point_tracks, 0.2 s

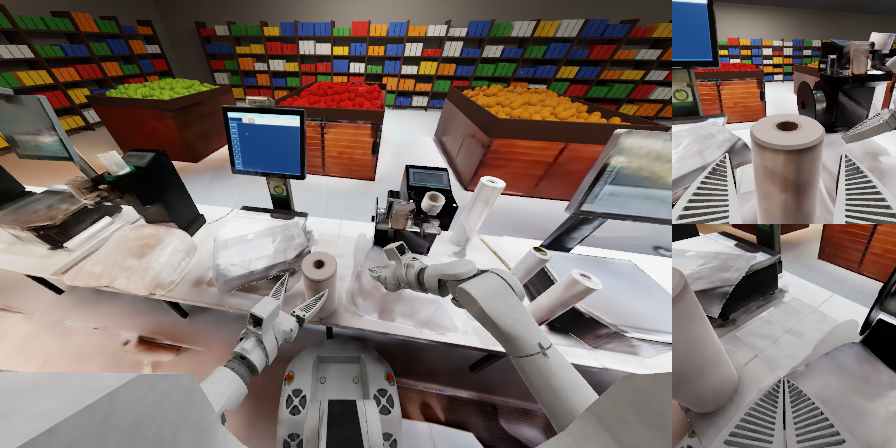R 122 167 723, -41 14 90, 82 -38 44, 0. L -89 181 599, 38 -39 84, 92 26 -29, 119. Base. Camera 775, 1 -75 -66
0: (393.2, 273.7, 0.615)
1: (368.5, 272.4, 0.719)
2: (372.7, 269.7, 0.728)
10: (280.9, 317.3, 0.498)
11: (327.3, 294.3, 0.578)
12: (285.7, 277.5, 0.619)
base: (0.000, 0.000, 0.000)

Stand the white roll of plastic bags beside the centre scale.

0: (392.9, 273.4, 0.616)
1: (368.2, 272.2, 0.719)
2: (372.4, 269.5, 0.728)
10: (282.3, 316.2, 0.502)
11: (328.1, 293.4, 0.582)
12: (286.8, 276.8, 0.623)
